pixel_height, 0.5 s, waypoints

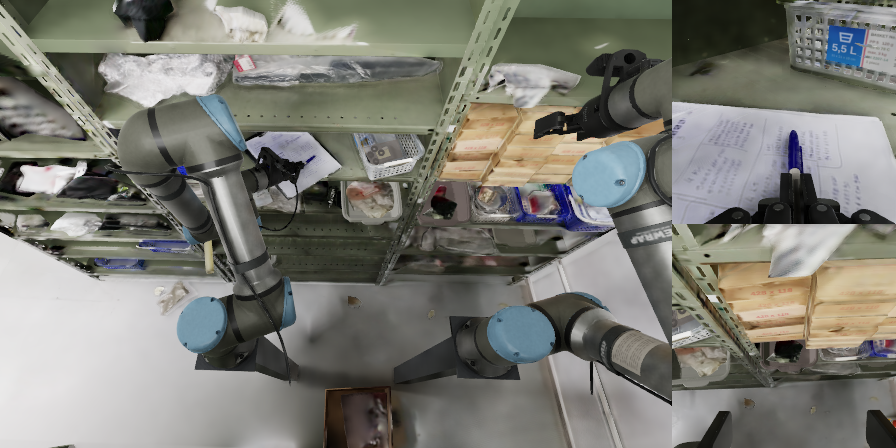R 471 524 498, 1 88 48, 100 2 -5, 88. L -133 914 733, 65 42 63, 70 0 -72, 8. Camera 1442, 0 88 48, 100 1 0

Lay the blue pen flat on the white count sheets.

L301166525500500500495
